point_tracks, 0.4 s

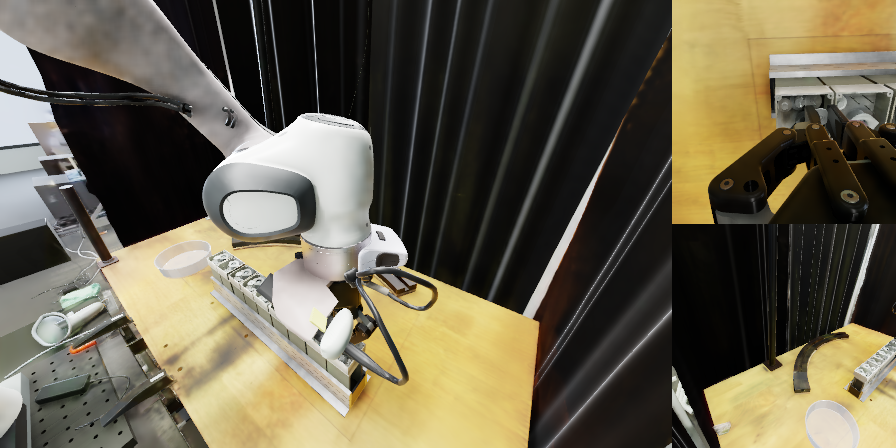R 2 197 413, 1 88 48, -78 -29 55, 14. Camera 501, -2 -87 -48
0: (336.7, 287.1, 0.355)
1: (345.4, 345.6, 0.404)
2: (329.8, 334.5, 0.423)

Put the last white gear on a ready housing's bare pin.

0: (336.8, 287.0, 0.355)
1: (349.2, 347.8, 0.400)
2: (327.8, 332.6, 0.426)
